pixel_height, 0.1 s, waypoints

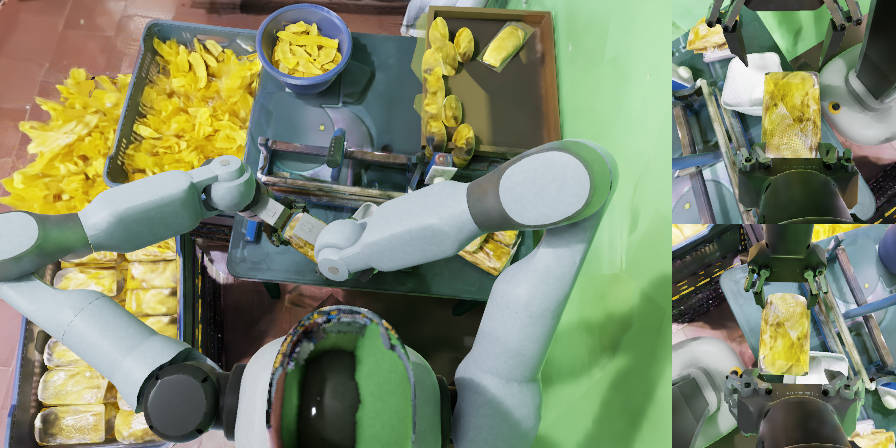R 11 1054 267, -2 97 25, 52 -20 83, 95. L -77 1100 322, 38 93 -2, -53 20 -82, 74. Camera 1297, 1 96 29, 100 -1 0

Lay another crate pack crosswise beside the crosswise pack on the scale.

R335249243500502500501 L302226197501501500459
